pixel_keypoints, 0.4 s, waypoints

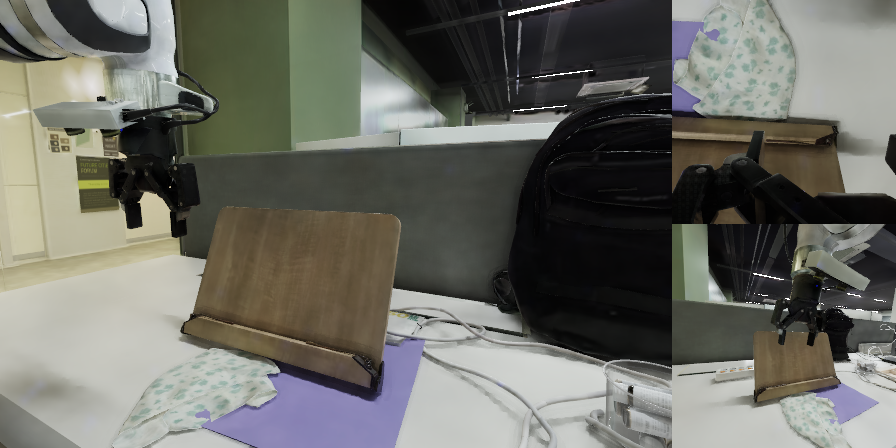R -266 13 502, -4 97 23, -92 -12 37, 88. Camera 310, 0 -99 -13

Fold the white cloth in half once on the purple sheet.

R342534614368653577326632595
